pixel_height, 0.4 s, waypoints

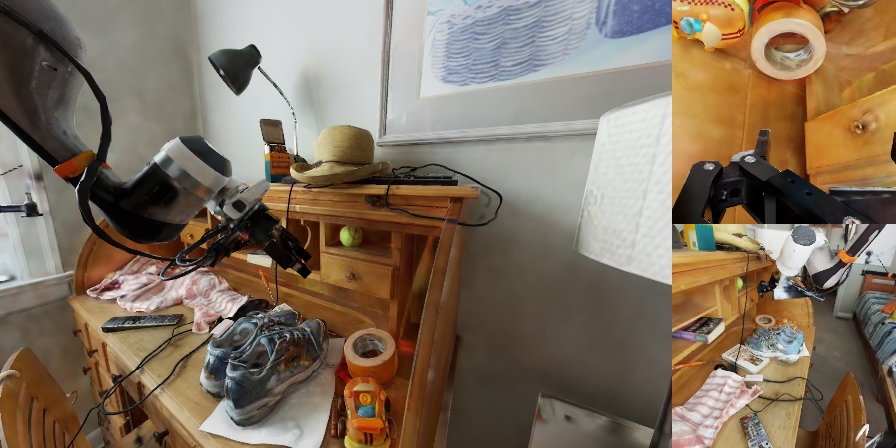R -57 191 485, 72 70 7, -11 1 99, 87. Camera 438, 0 19 98, 100 -1 0

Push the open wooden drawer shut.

R310268245500499501501
